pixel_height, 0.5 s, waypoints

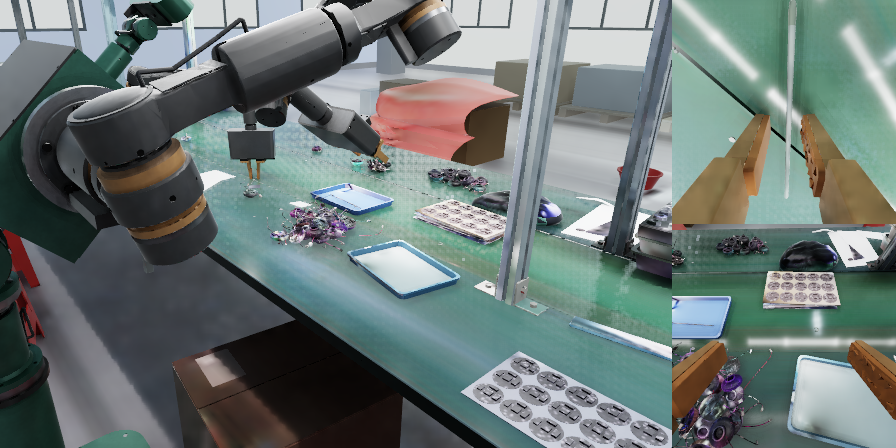R 69 260 1025, 61 61 51, 64 0 -77, 71. L -261 466 1569, 2 100 0, 100 -2 -6, 17. Camera 479, 0 38 93, 100 0 0

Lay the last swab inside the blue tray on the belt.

R369155216500500500501 L254175012500500501483
